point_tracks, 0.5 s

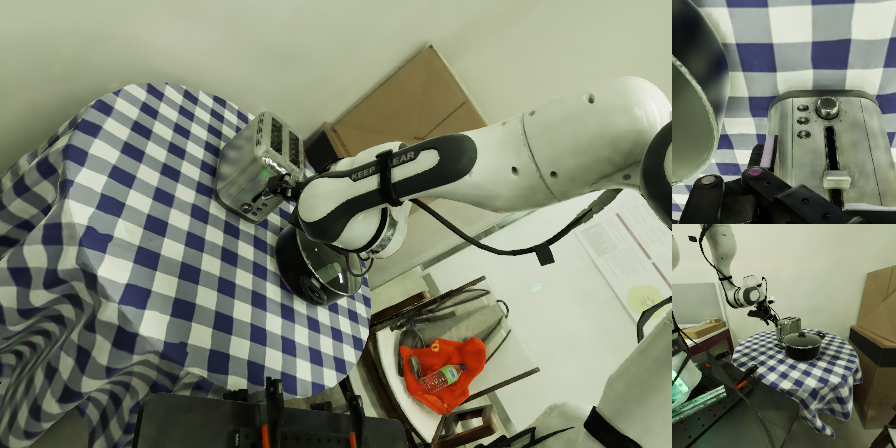R -119 -37 813, -69 17 70, -68 -47 -56, 88. Camera 612, 73 -51 -46
0: (317.3, 194.0, 0.729)
1: (299.2, 218.8, 0.843)
2: (260.7, 193.8, 0.783)

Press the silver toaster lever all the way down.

0: (320.3, 174.7, 0.756)
1: (292.0, 197.9, 0.851)
2: (273.4, 185.6, 0.820)
